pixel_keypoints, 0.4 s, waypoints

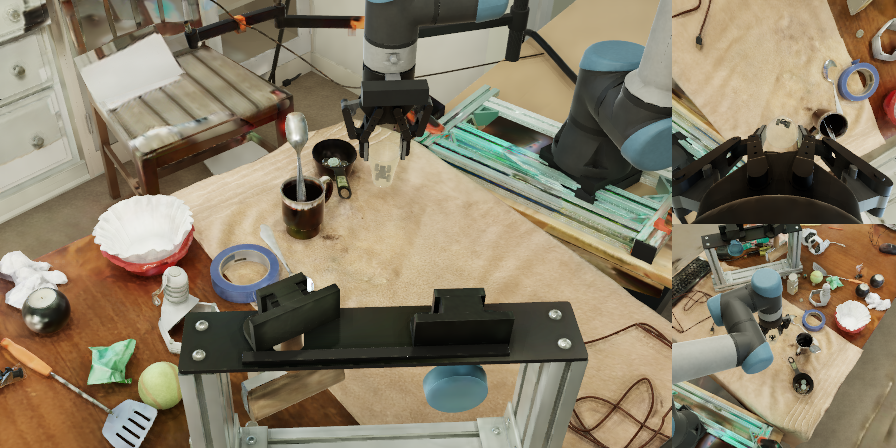R 75 -116 1230, -1 75 66, -100 4 -6, 48. Camera 910, 0 -75 -67

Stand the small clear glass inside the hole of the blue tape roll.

R443357474466451479426460472
